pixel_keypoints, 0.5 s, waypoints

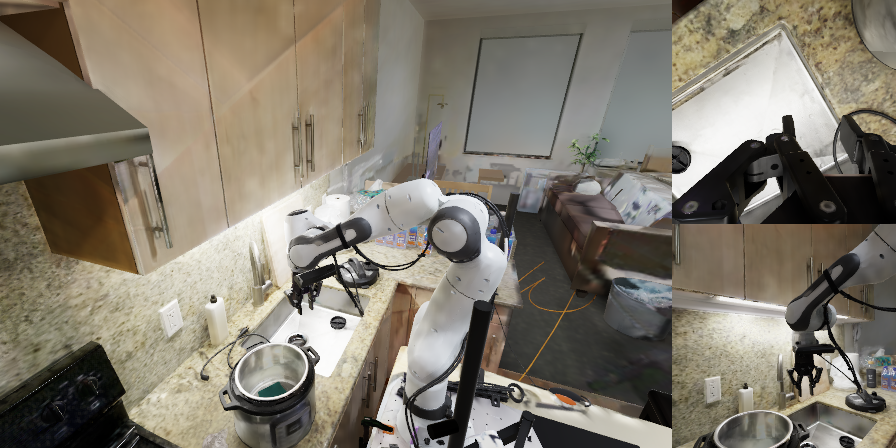R -103 285 1092, 5 93 36, -81 25 -54, 37. Camera 1081, 0 -92 -39

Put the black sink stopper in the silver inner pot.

R486573666493607661482616664
